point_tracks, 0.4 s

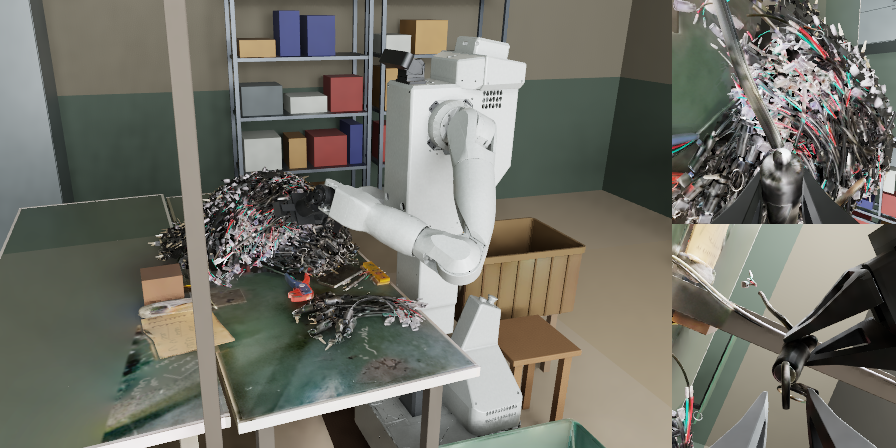R -111 -30 1927, -77 24 -59, 26 -73 -63, 23. L -155 -21 1875, -61 30 73, -24 -95 19, 23. Camera 881, 0 -94 -34
0: (330.4, 206.8, 1.999)
1: (300.3, 219.7, 1.941)
2: (303.3, 209.8, 1.914)
10: (309.1, 205.1, 1.787)
11: (285.8, 210.9, 1.879)
12: (288.8, 223.9, 1.870)

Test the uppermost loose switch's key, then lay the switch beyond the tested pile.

0: (328.1, 207.7, 1.993)
1: (298.1, 220.8, 1.935)
2: (301.1, 210.8, 1.908)
10: (309.1, 205.1, 1.787)
11: (286.6, 214.4, 1.877)
12: (288.0, 220.4, 1.873)
